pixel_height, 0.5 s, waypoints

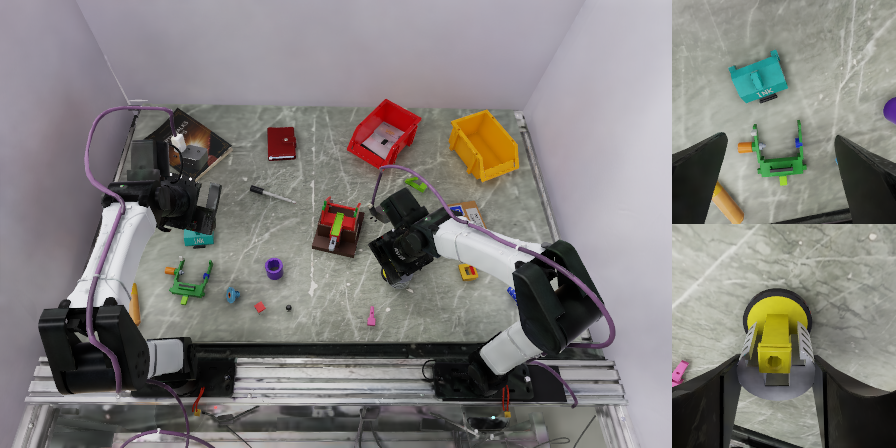R 174 915 431, -17 95 24, 84 1 55, 56. L -275 802 495, 14 83 55, 97 0 -25, 90. Camera 953, 3 85 52, 100 -3 0

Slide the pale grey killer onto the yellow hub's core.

R402274041496500497459 L193218151500500500501
